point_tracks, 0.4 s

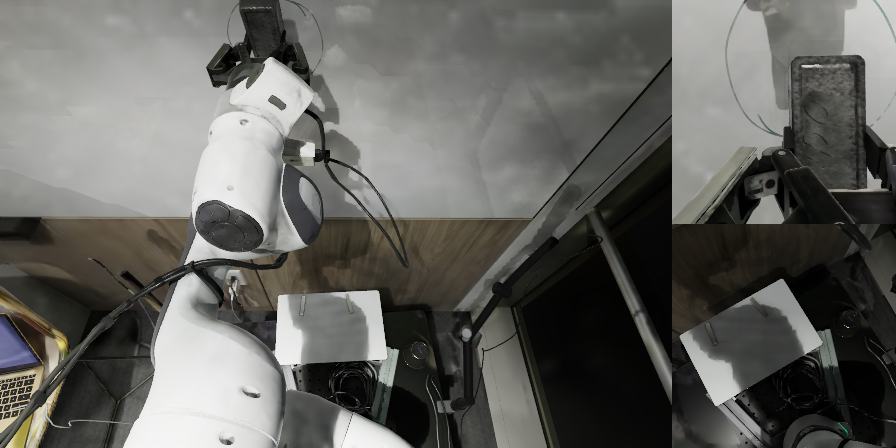R -107 -282 549, 0 -84 55, -100 0 1, 51. Camera 1054, 0 -54 -84
0: (257.1, 89.8, 0.484)
1: (289.5, 40.3, 0.549)
2: (243.7, 40.6, 0.549)

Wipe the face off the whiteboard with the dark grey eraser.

0: (261.2, 89.3, 0.485)
1: (280.4, 41.4, 0.552)
2: (260.6, 41.4, 0.552)
